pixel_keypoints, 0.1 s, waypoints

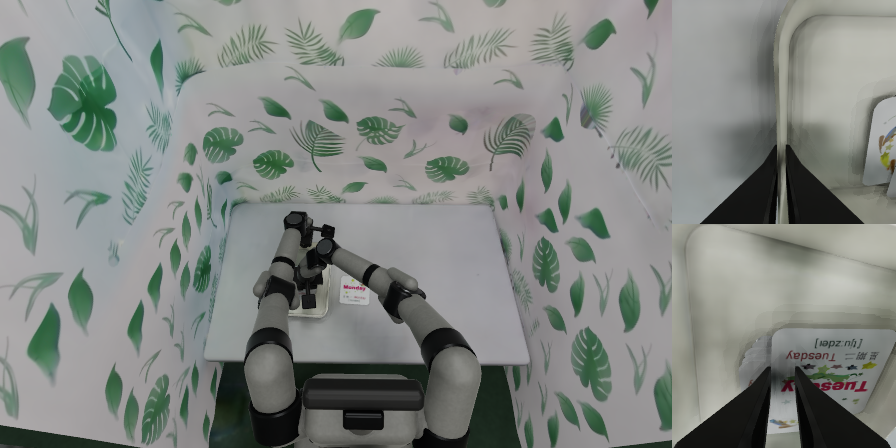R -100 210 1314, -7 54 84, -99 7 -13, 20. L -112 75 1400, 2 58 81, -7 81 -58, 5. Camera 1242, -2 -54 -84

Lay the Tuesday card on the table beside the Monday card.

R470573501474596500462598500 L466502500468534502469529498
